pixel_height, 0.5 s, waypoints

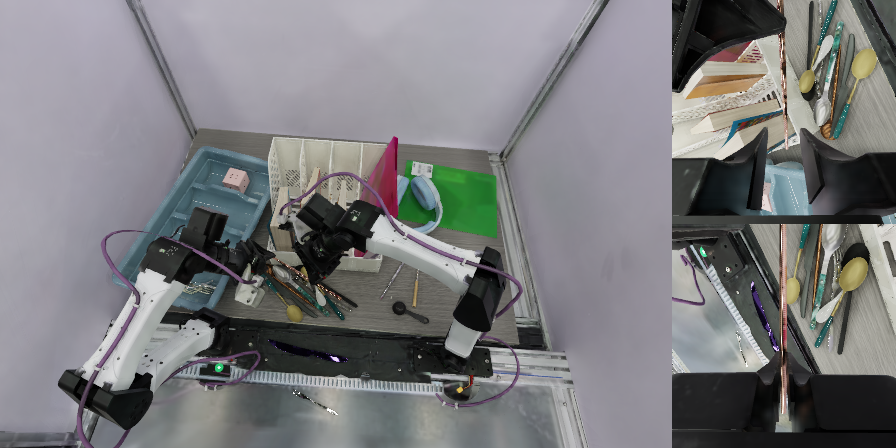R -43 774 315, -51 86 -4, 52 34 78, 5. L -148 750 342, 75 65 10, -44 61 -66, 32. Camera 978, 1 86 51, 100 -2 0

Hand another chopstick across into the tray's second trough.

R313278204500500500495 L289268187498500501500
